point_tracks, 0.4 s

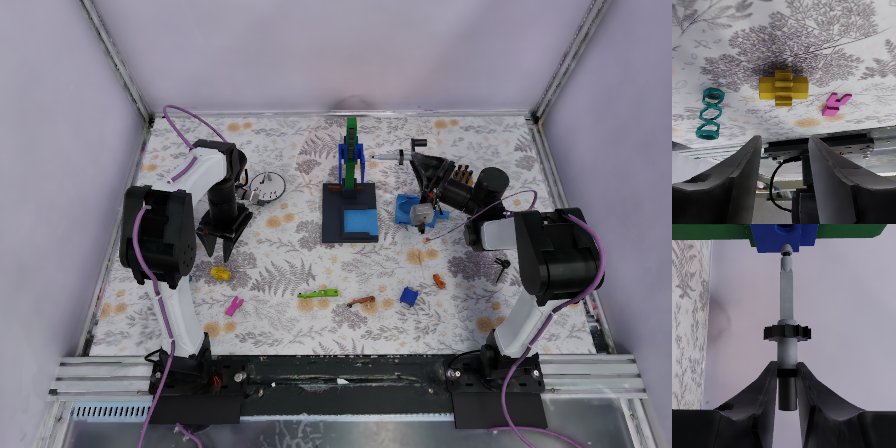R 176 -140 974, -86 -44 27, -1 -51 -86, 16. L -263 64 986, -9 71 70, 94 28 -17, 36. Camera 958, 0 -51 -86
0: (464.8, 183.9, 0.941)
1: (413.5, 166.6, 0.989)
2: (415.8, 156.5, 0.959)
10: (214.2, 213.7, 0.901)
11: (231.2, 255.8, 0.981)
12: (208.9, 248.5, 0.990)

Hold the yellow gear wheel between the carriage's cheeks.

0: (464.9, 183.9, 0.941)
1: (414.0, 164.4, 0.983)
2: (415.3, 158.7, 0.965)
10: (214.9, 218.8, 0.911)
11: (231.6, 260.2, 0.990)
12: (209.6, 252.8, 1.000)
